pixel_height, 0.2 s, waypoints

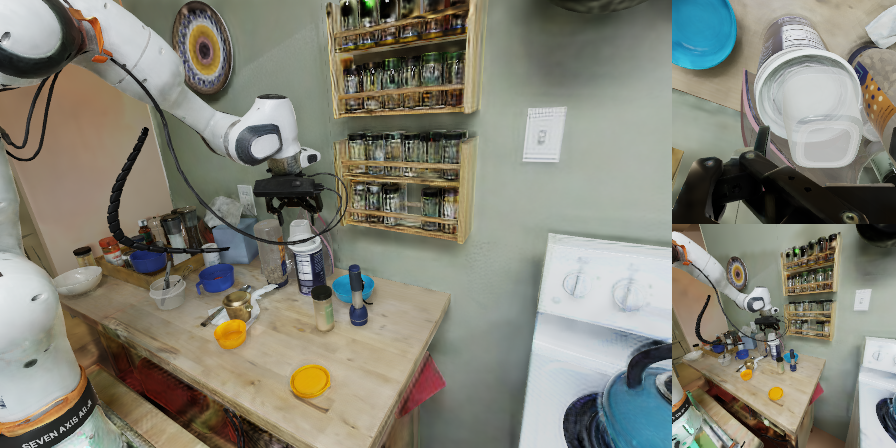R -132 333 884, 2 97 24, -99 -1 15, 87. Camera 540, -3 36 93, 100 8 0

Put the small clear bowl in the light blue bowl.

R300227198502499498501
